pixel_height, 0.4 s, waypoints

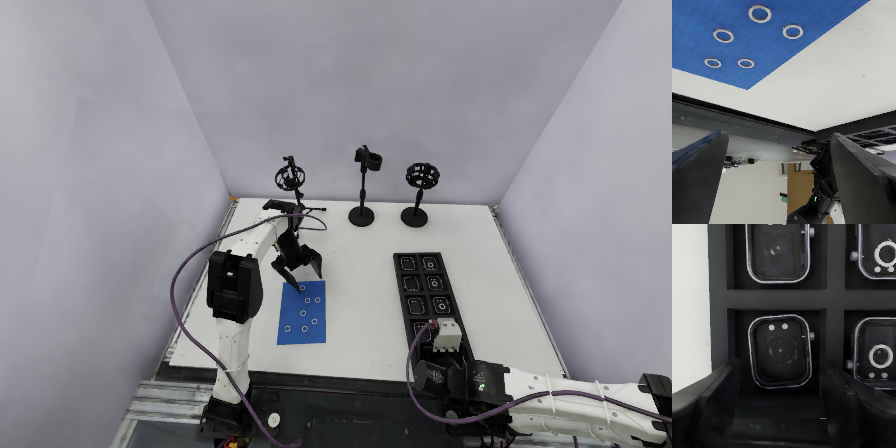R 236 790 204, 0 71 70, 100 0 0, 52. L -105 726 410, 21 94 -27, 78 0 63, 70. Camera 832, -2 75 66, 100 3 0

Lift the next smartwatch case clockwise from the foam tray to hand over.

R430361035500500500502 L308281106500500500501
